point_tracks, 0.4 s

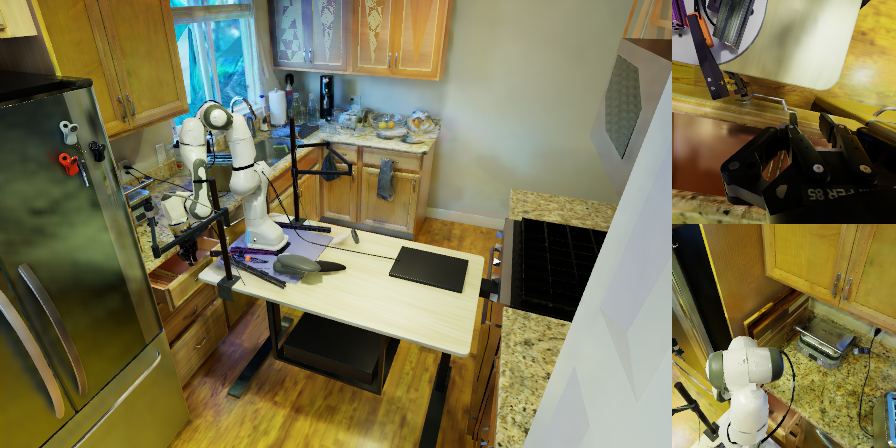R -668 176 1879, 14 87 47, -19 49 -85, 29. Camera 1090, 0 -86 -50
0: (184.7, 239.8, 1.823)
1: (195.3, 258.9, 1.900)
2: (190.1, 264.9, 1.858)

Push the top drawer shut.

0: (182.4, 257.6, 1.789)
1: (194.4, 269.7, 1.892)
2: (189.8, 278.3, 1.858)
